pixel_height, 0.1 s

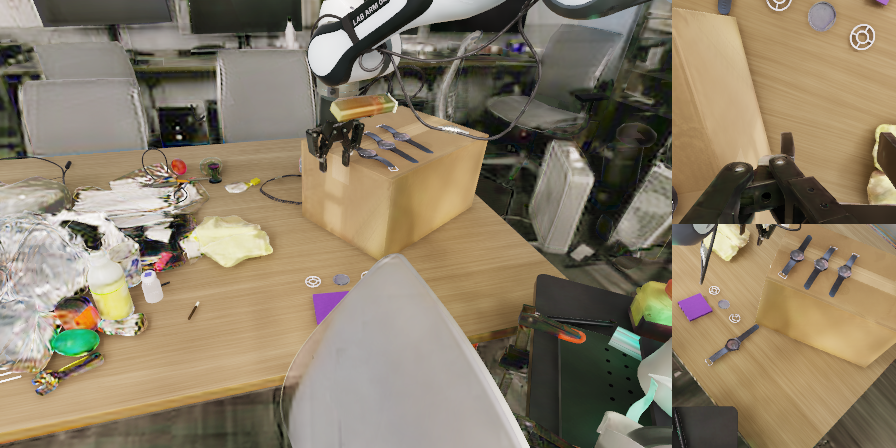R 8 425 884, -4 100 1, -83 -3 -56, 54. Camera 700, 2 55 83, 100 -3 0

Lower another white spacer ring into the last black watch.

R332178256501499497501
